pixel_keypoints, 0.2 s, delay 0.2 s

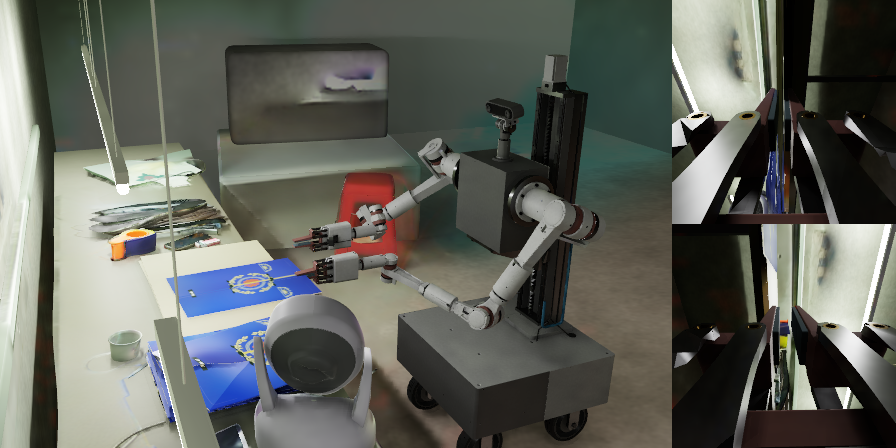R -128 63 2392, -91 15 -39, -1 -94 -34, 11. L -110 159 2195, -91 14 -39, 0 94 34, 5. Base. Camera 913, 0 -94 -34

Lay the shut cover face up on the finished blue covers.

R494520500462532499462524501 L500565499465577498465570499 B500500500
